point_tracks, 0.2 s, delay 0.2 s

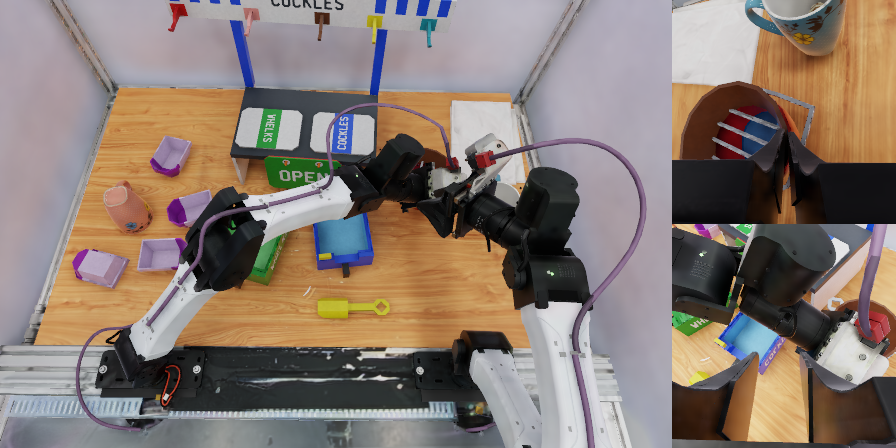R 161 -43 691, -63 -51 58, 77 -52 38, 36. L 208 -64 879, 84 2 55, 4 99 -10, 4. Camera 855, 2 -46 -89
0: (492.0, 236.0, 0.621)
1: (420.0, 206.7, 0.680)
2: (442.6, 190.2, 0.701)
10: (390.3, 190.2, 0.813)
11: (433.2, 199.7, 0.878)
12: (432.4, 188.4, 0.880)

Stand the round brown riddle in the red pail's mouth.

0: (492.0, 236.0, 0.621)
1: (420.0, 206.7, 0.680)
2: (442.6, 190.3, 0.701)
10: (391.2, 189.1, 0.810)
11: (434.7, 196.3, 0.874)
12: (434.0, 187.0, 0.876)
